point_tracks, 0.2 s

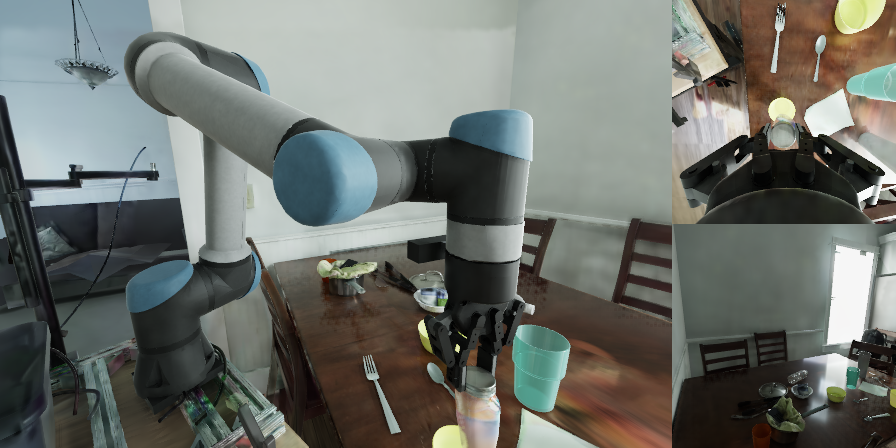R 172 183 343, 4 98 21, 94 -11 33, 38. Camera 475, -4 -98 -21
0: (478.6, 280.5, 0.318)
1: (453.7, 375.8, 0.333)
2: (489.1, 362.7, 0.352)

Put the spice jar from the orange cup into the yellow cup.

0: (478.5, 280.9, 0.317)
1: (465.3, 371.6, 0.339)
2: (477.5, 367.1, 0.346)
